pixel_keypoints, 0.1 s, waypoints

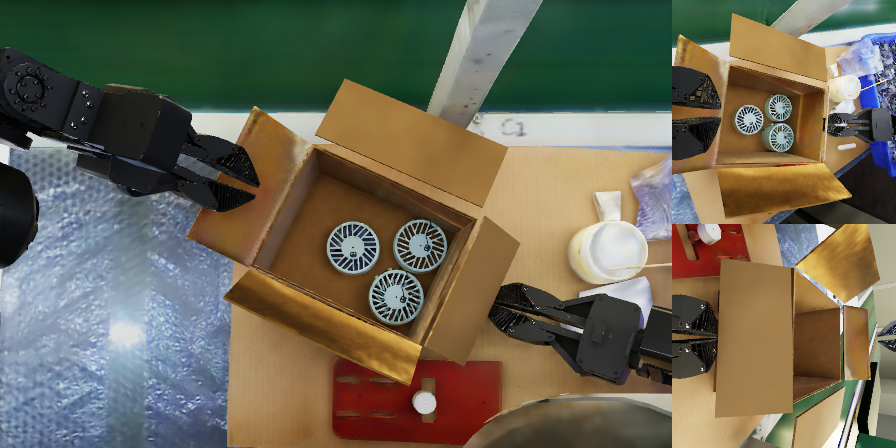R 171 88 812, -83 -24 51, 37 -91 17, 0. L -87 -36 698, 62 26 74, -32 94 -6, 6. Camera 891, -2 -14 -99

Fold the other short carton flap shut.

R762669488651631489657607489 L258361519366434508373404507
